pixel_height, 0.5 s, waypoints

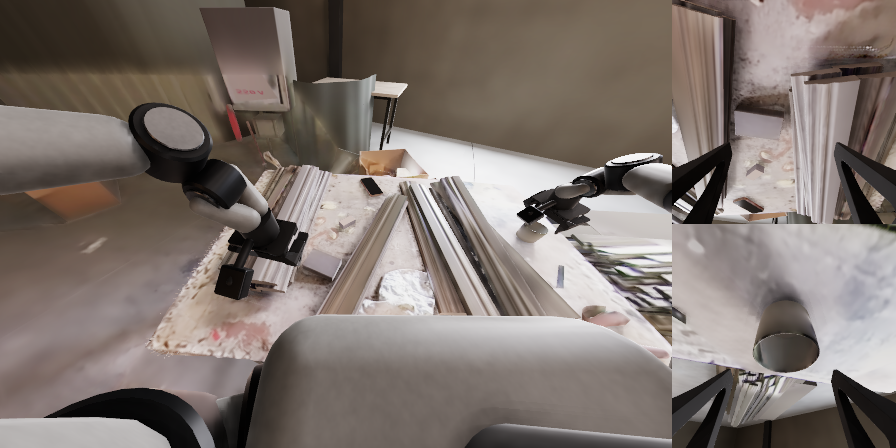R 672 425 428, 33 94 10, -26 -1 97, 85. L -120 330 227, 5 99 14, -97 1 26, 89. Base. Camera 510, 0 72 70, 100 0 0

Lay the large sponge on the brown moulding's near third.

R544222085500500500501 L298256142491438497501 B500500500
